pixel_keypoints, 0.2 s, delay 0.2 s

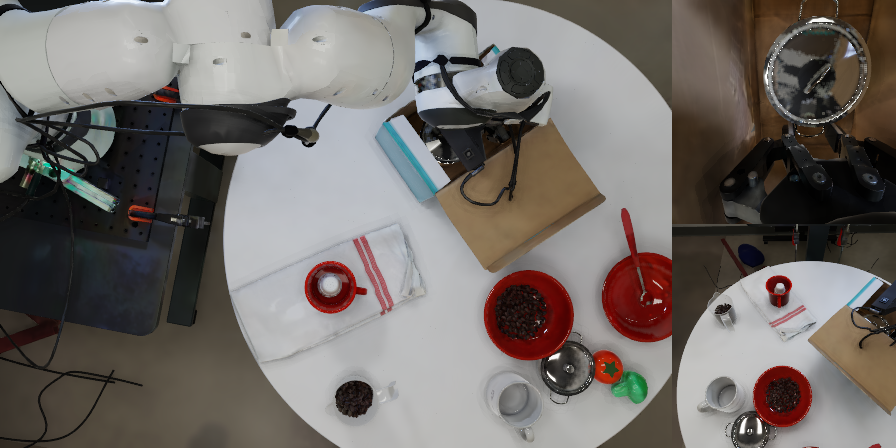R 251 -192 1355, 0 5 100, -57 -82 4, 43. Camera 1403, 0 -4 -100

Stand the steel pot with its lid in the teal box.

R654316485650357487631317487
